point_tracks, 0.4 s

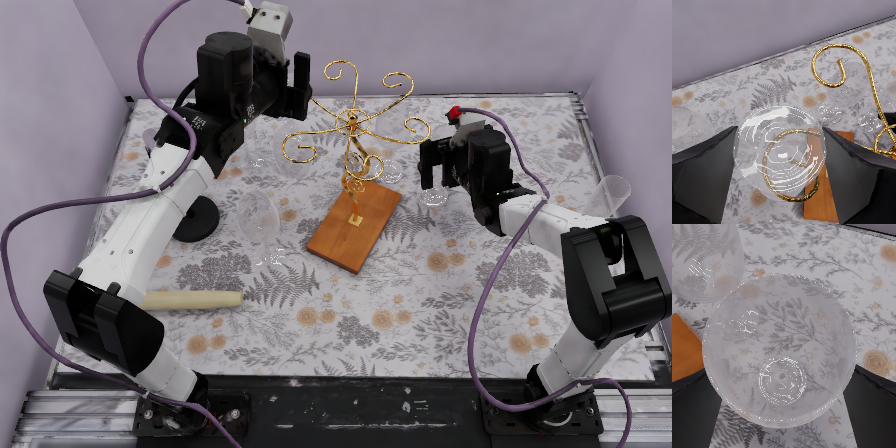R 215 -132 1013, -26 -55 79, 96 -26 13, 89. L -77 -226 811, 37 -59 71, 92 31 -23, 68. Camera 934, -3 -52 -86
0: (470.3, 188.5, 0.918)
1: (417.0, 165.6, 1.006)
2: (467.2, 152.3, 1.020)
10: (251.6, 116.9, 0.725)
11: (313.2, 91.1, 0.801)
12: (264.0, 77.8, 0.821)

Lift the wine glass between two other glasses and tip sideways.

0: (470.0, 181.3, 0.910)
1: (422.8, 154.9, 0.997)
2: (460.3, 145.2, 1.007)
10: (243.8, 122.7, 0.706)
11: (304.3, 89.5, 0.777)
12: (261.8, 77.8, 0.794)
